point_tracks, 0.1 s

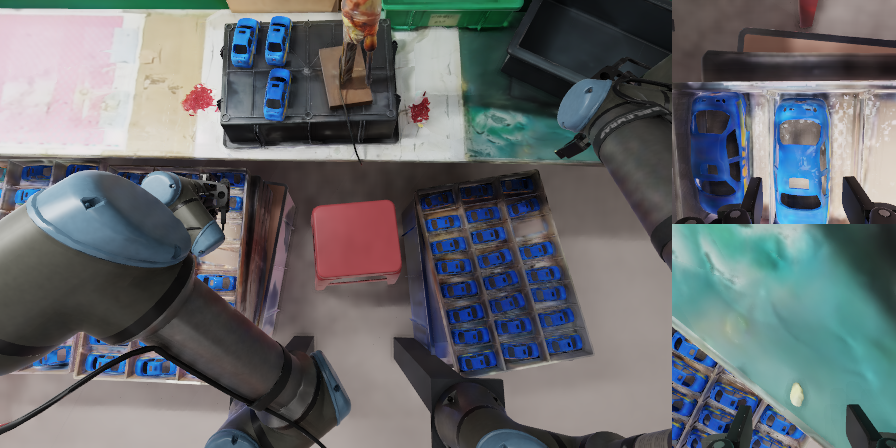R 560 -187 745, 2 18 98, 78 -62 10, 64. L -357 -70 946, 2 2 100, -2 100 -2, 56. Camera 758, -2 -18 -98
0: (613.5, 119.8, 0.627)
1: (558.2, 156.1, 0.741)
2: (582.7, 135.1, 0.750)
10: (199.9, 196.9, 0.826)
11: (217.8, 213.5, 0.945)
12: (218.3, 188.5, 0.946)

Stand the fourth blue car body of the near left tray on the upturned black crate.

0: (612.4, 120.6, 0.630)
1: (557.5, 156.7, 0.744)
2: (581.8, 135.6, 0.752)
10: (200.6, 195.1, 0.831)
11: (217.9, 213.1, 0.949)
12: (218.8, 188.4, 0.953)
